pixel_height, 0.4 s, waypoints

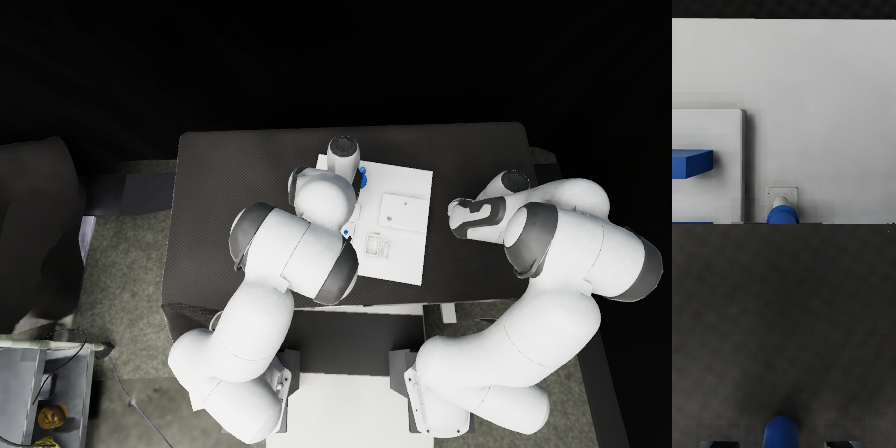R 434 1147 404, 0 100 0, 99 0 -17, 35. L 17 1130 493, 1 100 0, 18 0 98, 12. Camera 1173, 0 95 32, 100 0 0

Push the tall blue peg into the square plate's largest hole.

R477220027500500500502 L343193036500500500488
